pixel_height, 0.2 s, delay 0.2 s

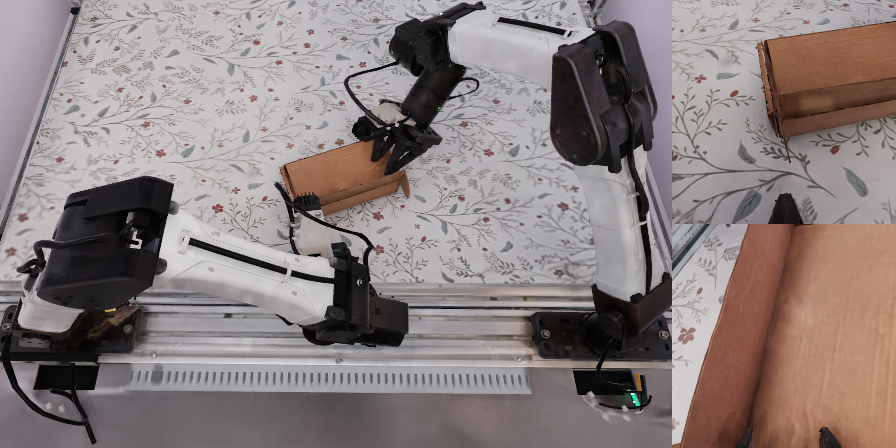R 93 689 461, -47 77 -44, -55 14 82, 35. L -28 677 302, -14 56 81, 99 1 16, 0. Camera 750, 2 90 45, 100 -2 0

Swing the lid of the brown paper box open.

R379146090508499505503
